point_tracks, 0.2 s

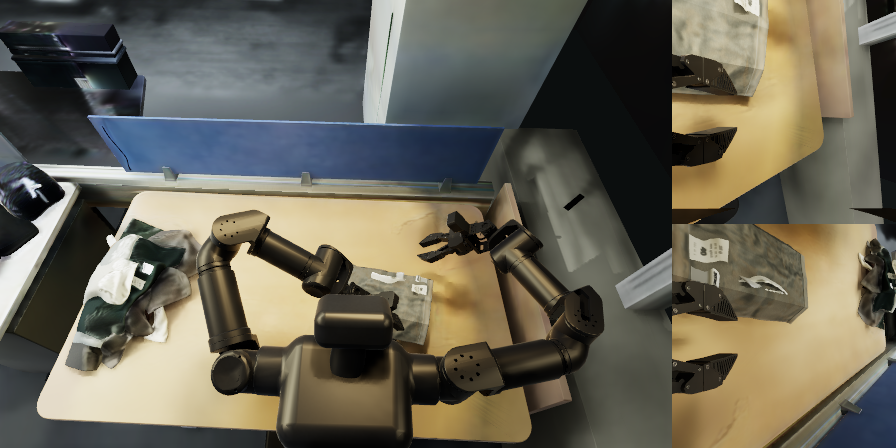R 300 92 1279, -66 28 70, 25 -79 56, 45. L 185 337 1108, 63 57 52, -26 79 -56, 44. Camera 1282, 1 -57 -82
0: (453.3, 242.1, 1.196)
1: (421.5, 258.5, 1.261)
2: (423.9, 242.9, 1.297)
10: (374.6, 318.6, 1.046)
11: (395.9, 346.6, 1.090)
12: (399.4, 326.3, 1.126)

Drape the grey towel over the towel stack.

0: (457.6, 237.9, 1.182)
1: (425.2, 255.0, 1.248)
2: (427.8, 238.1, 1.286)
10: (372.1, 317.3, 1.030)
11: (393.8, 346.6, 1.074)
12: (397.8, 323.7, 1.112)
